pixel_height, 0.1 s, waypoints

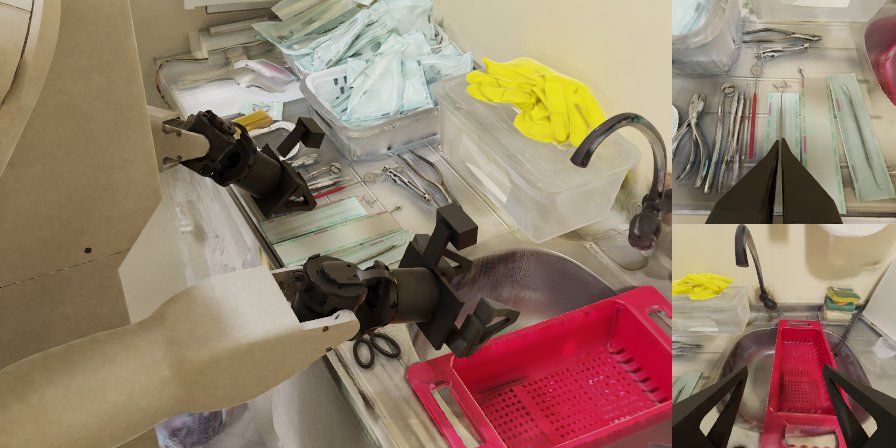R 168 665 645, 84 35 41, 44 -1 -90, 89. L -40 779 933, 61 73 30, 44 -1 -90, 4. Camera 813, 0 66 75, 100 0 0

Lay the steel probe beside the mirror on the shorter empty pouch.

R485291148 L307209026501501500496
